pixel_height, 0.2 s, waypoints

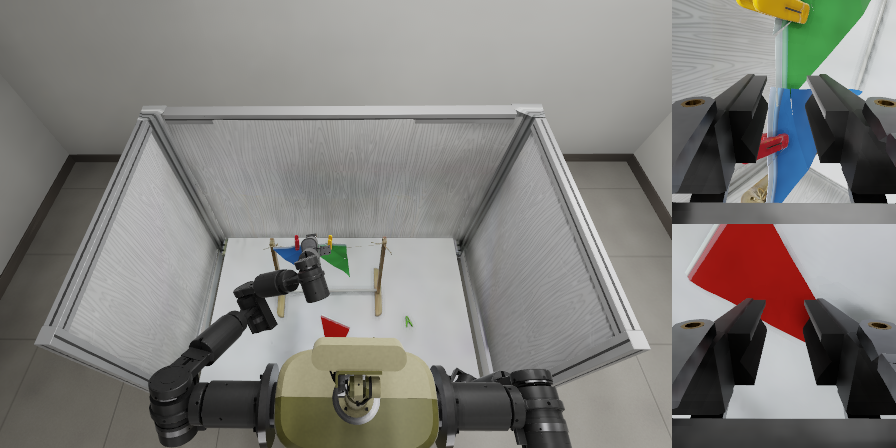R -9 1475 404, -24 88 41, 43 47 -77, 24. L -87 1063 618, -1 81 58, 13 58 -80, 24. Camera 1543, -1 83 56, 100 1 0

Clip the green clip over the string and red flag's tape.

R339348070497506504503 L314249478500500500501
